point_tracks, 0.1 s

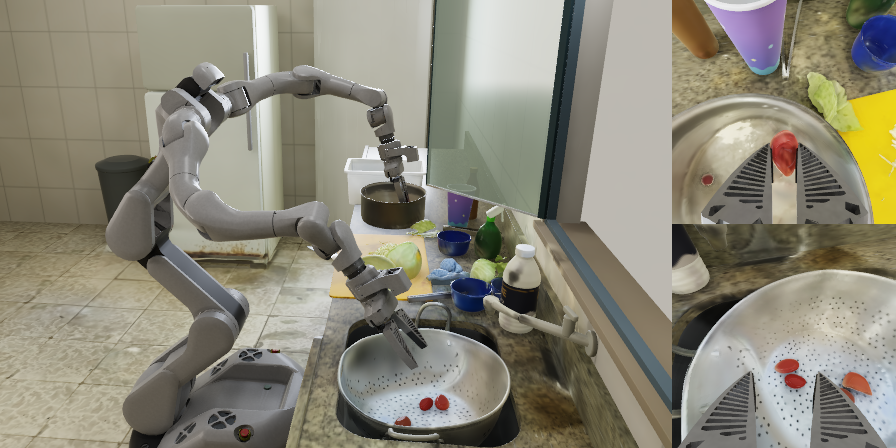R 191 306 1401, 59 81 7, -37 35 -86, 79. L 257 -72 2182, 29 94 18, -31 27 -91, 32. Camera 920, 0 -94 -34
0: (387.2, 312.7, 1.392)
1: (421.7, 342.1, 1.444)
2: (411.1, 364.5, 1.359)
10: (397.0, 173.3, 2.160)
11: (404.2, 206.1, 2.158)
12: (407.1, 202.7, 2.205)

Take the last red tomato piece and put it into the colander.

0: (378.7, 296.8, 1.392)
1: (414.3, 323.8, 1.449)
2: (407.7, 345.6, 1.359)
10: (395.4, 164.3, 2.158)
11: (403.3, 196.8, 2.146)
12: (406.7, 194.6, 2.193)
